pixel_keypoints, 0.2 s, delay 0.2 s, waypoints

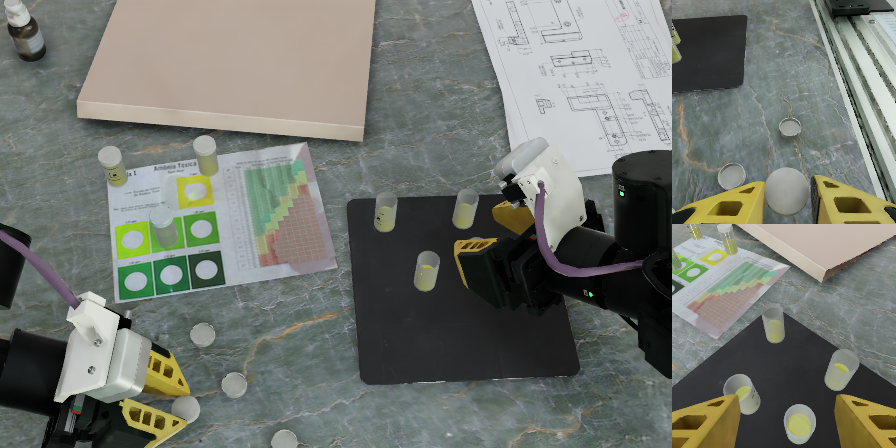R 133 9 749, -62 -23 75, 71 -57 41, 47. L -128 144 670, 89 29 35, -6 84 -54, 22. Camera 711, 1 -55 -83

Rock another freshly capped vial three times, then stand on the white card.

R804606492655579485704505489 L186717501337787509342751492
